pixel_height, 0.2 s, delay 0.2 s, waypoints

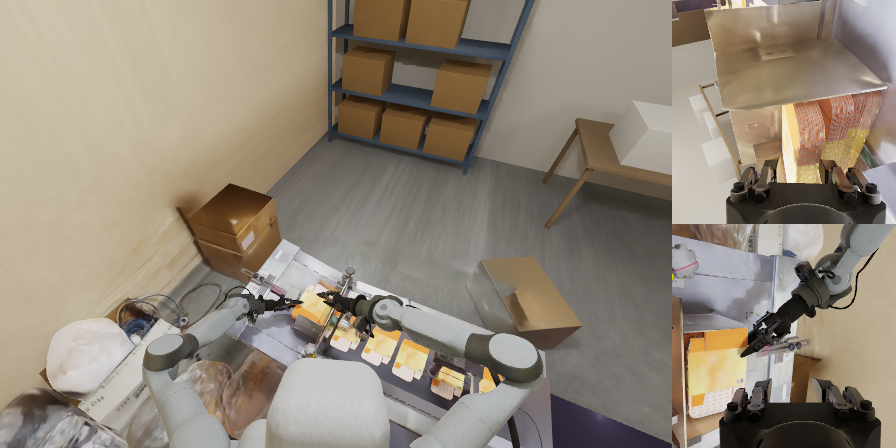R -39 1017 605, -70 52 49, -52 -84 13, 49. L -149 1221 698, 85 43 30, -49 85 18, 43. Camera 1362, 1 71 70, 100 -1 0

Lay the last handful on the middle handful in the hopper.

R322298344500500500501 L294304145483490515501
